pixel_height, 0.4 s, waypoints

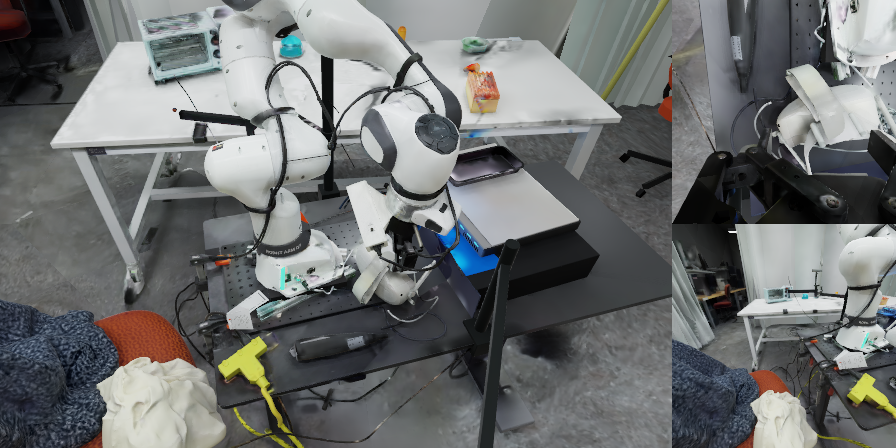R 112 681 650, -11 97 21, -23 -23 94, 88. Camera 888, 0 68 73, 100 0 0

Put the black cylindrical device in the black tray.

R344314134496504501499
